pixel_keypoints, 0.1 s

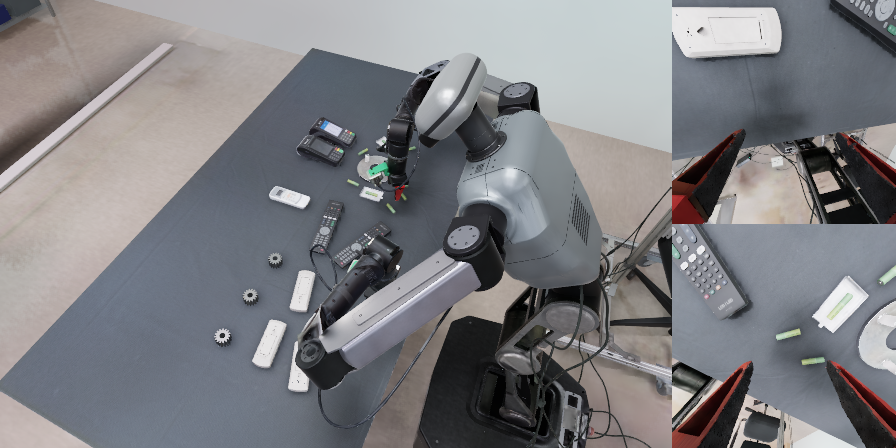R 186 -110 1496, -1 67 74, -21 -72 66, 71. L 123 179 1235, 6 48 87, 48 -78 40, 100. Camera 1167, 0 -64 -76

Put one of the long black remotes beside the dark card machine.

R537414484545472486525443484
